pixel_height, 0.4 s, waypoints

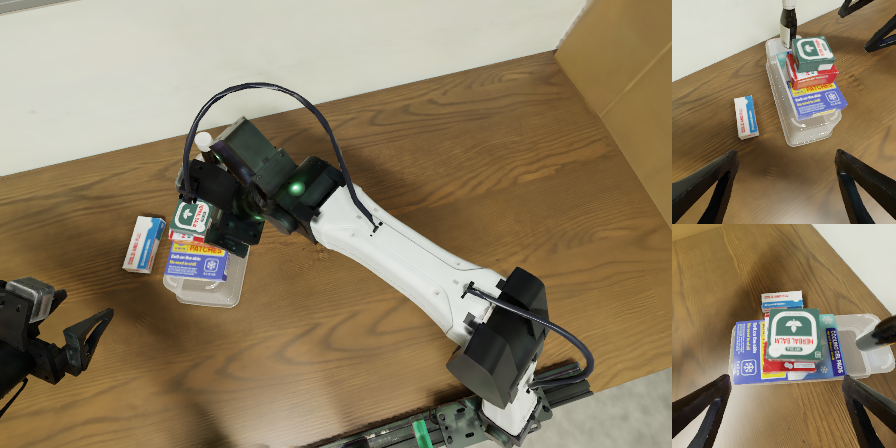R -187 540 223, -70 71 10, 17 2 99, 86. L -359 525 77, 28 62 73, 94 -2 -35, 73. Camera 766, 0 93 36, 100 0 0

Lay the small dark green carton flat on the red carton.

R246210251501500502501 L082307241500500500501
